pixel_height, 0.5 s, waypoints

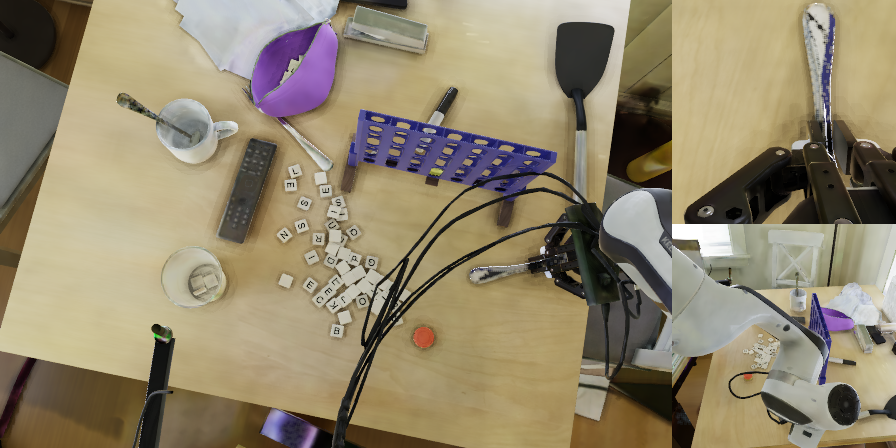R 329 1036 110, -50 86 -9, -18 0 98, 15. Camera 1051, 1 99 17, 100 -1 0

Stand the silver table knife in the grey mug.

R522262088508482478485
